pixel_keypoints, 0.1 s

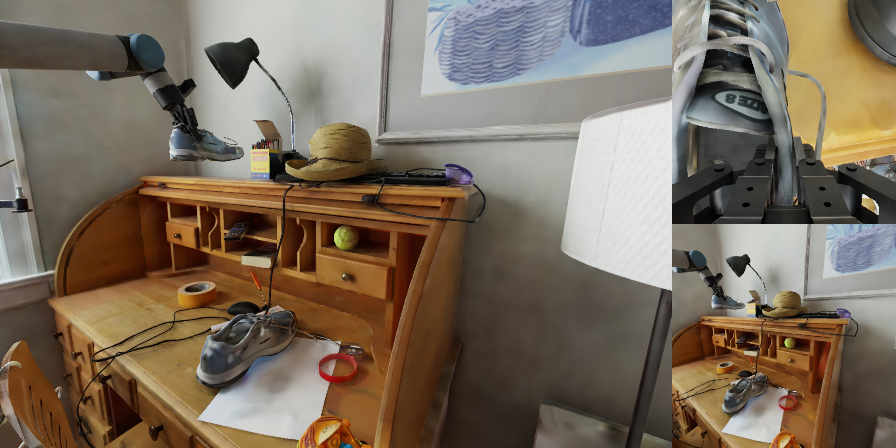R -460 -285 902, 44 82 37, 73 -9 -68, 8. Camera 444, 1 -98 -18

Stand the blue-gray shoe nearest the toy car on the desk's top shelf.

R342327547363378545365376554
